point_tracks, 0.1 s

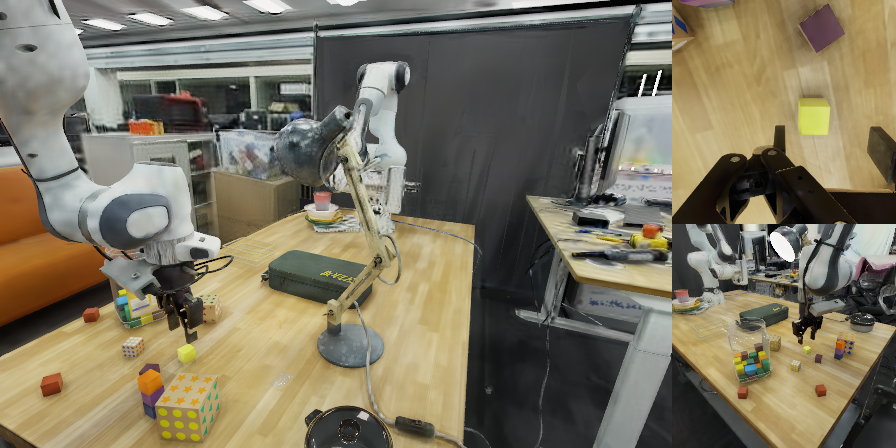R -317 222 684, -3 95 31, -80 -20 57, 62. Camera 490, 2 -95 -30
0: (175.3, 279.2, 0.647)
1: (193.3, 339.5, 0.661)
2: (172.1, 324.2, 0.707)

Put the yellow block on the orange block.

0: (175.9, 279.2, 0.647)
1: (193.7, 339.8, 0.659)
2: (172.9, 324.7, 0.706)
